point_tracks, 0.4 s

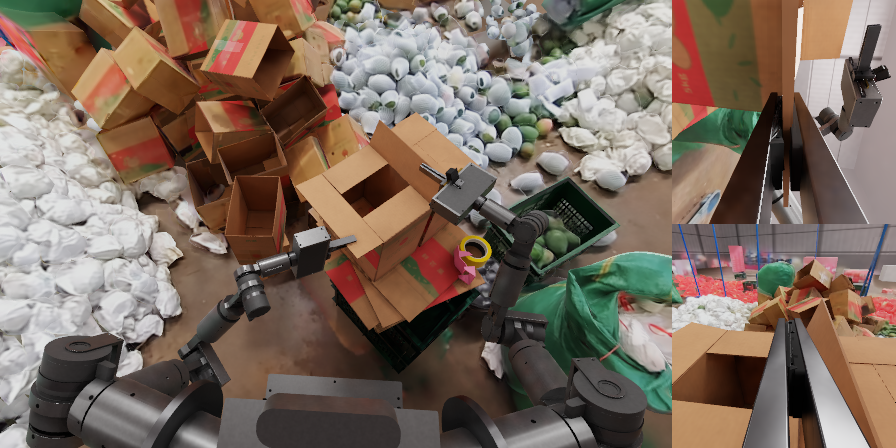R 240 -149 1072, -71 -56 43, 70 -62 35, 0. L 41 46 1095, 90 -27 35, 14 -58 -80, 3. Camera 2031, 1 -49 -87
0: (462.1, 192.2, 1.020)
1: (422.3, 171.0, 1.068)
2: (427.0, 166.8, 1.075)
10: (311.0, 253.1, 1.053)
11: (351.6, 238.2, 1.086)
12: (350.2, 242.7, 1.104)

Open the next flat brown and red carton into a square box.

0: (490.5, 190.9, 1.043)
1: (451.8, 167.4, 1.086)
2: (456.3, 163.4, 1.092)
10: (311.0, 253.1, 1.053)
11: (351.6, 238.4, 1.087)
12: (350.3, 242.4, 1.103)
